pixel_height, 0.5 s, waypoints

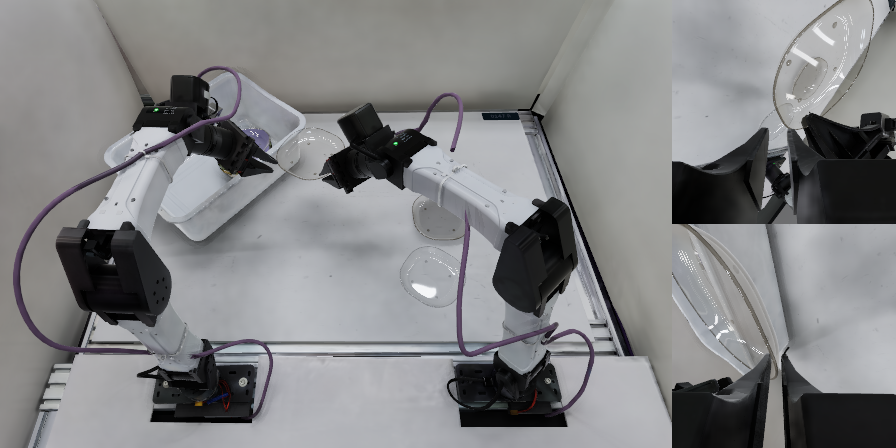R -32 649 509, -37 76 54, 43 66 -62, 4. L -153 618 517, 50 75 43, 57 -66 50, 17. Camera 856, -2 86 51, 100 2 0

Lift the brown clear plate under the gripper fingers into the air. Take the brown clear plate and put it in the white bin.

R327176200499499498496 L268163238499500500501
